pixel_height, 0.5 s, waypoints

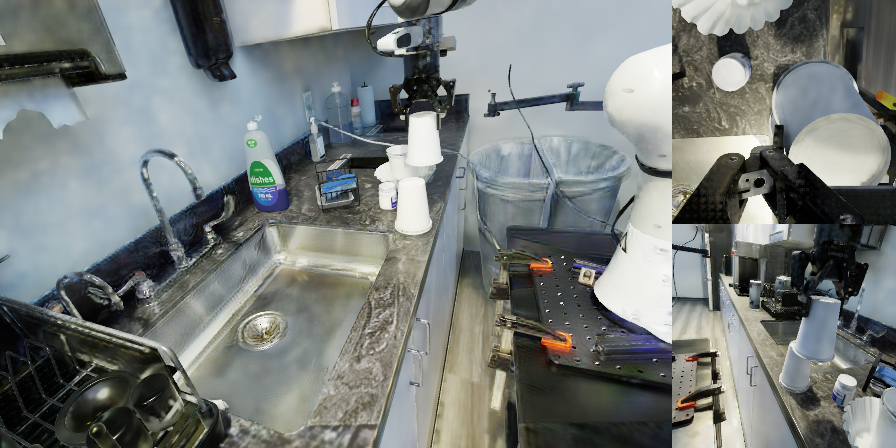R 175 207 791, 1 100 0, 91 -1 -42, 67. Camera 431, -7 48 88, 99 14 0

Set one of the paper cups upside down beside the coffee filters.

R422153154500498500499
